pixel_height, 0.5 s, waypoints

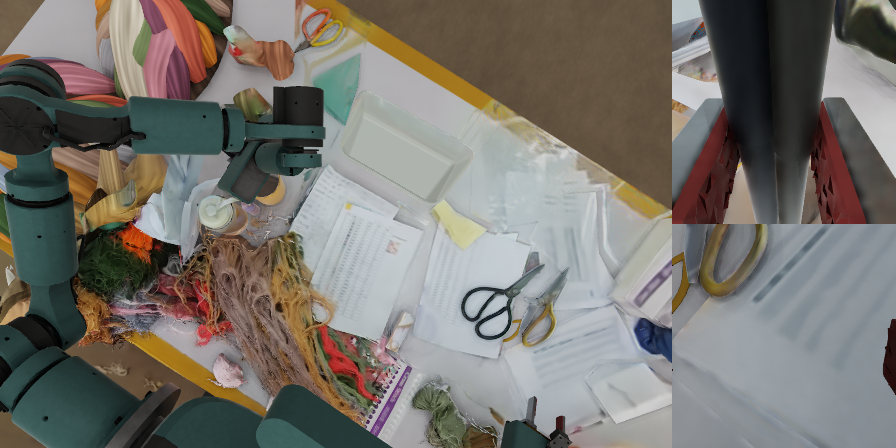R 432 843 -300, 44 64 63, 83 -2 -56, 57. L -188 728 208, -52 82 25, 51 5 86, 18. Camera 972, 0 99 11, 100 0 0

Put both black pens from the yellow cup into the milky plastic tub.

R546413129500500500499 L300161193484464461496
